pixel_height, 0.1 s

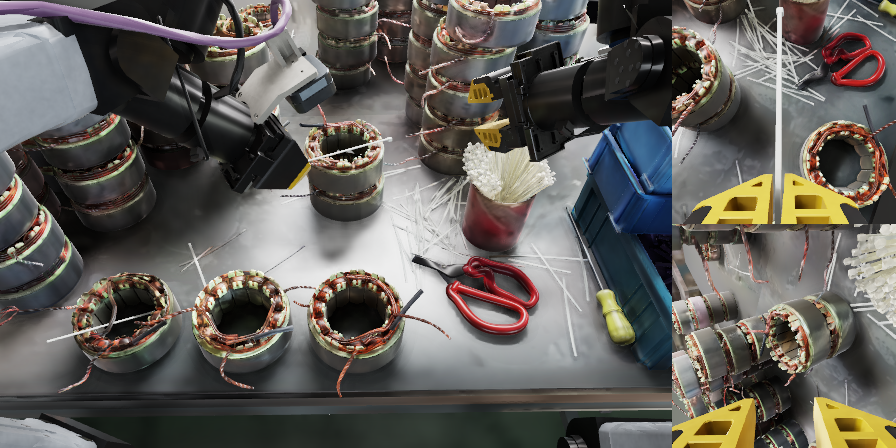R 159 306 446, -46 59 66, 29 81 -51, 25. L -47 319 374, 61 73 31, 47 -3 -88, 2. Camera 539, -2 74 67, 100 2 0

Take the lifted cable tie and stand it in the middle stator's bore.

R523134220507509470501 L235217209478481526498
